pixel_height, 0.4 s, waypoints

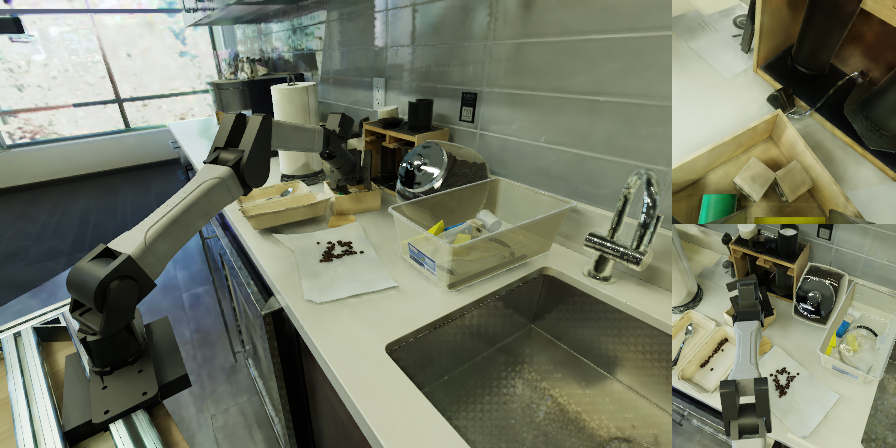R 43 371 928, 39 63 67, 92 -20 -35, 69. Camera 418, -3 45 89, 100 6 0

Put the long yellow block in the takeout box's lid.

R359192047500500500483
